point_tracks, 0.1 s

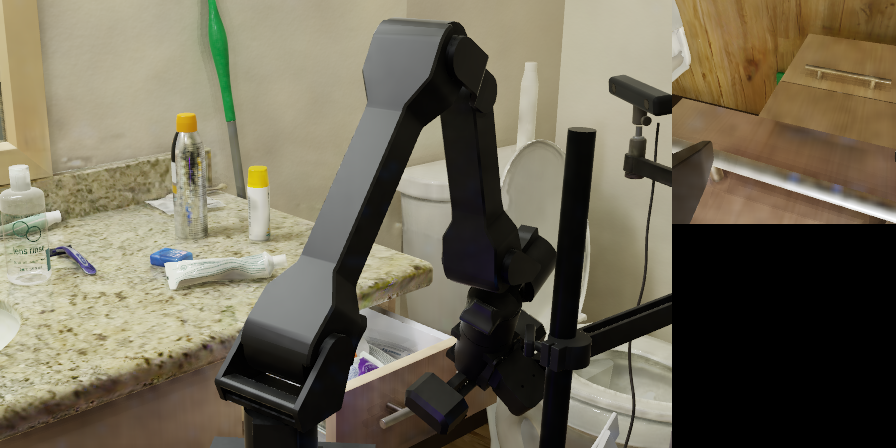R 155 207 1115, -4 68 73, -70 50 -51, 86. Camera 467, 0 -95 -30
0: (483.3, 339.0, 1.027)
1: (494.8, 372.8, 1.142)
2: (438.2, 426.0, 1.088)

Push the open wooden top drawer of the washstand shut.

0: (481.4, 341.4, 1.031)
1: (482.4, 384.5, 1.135)
2: (447.8, 417.4, 1.102)
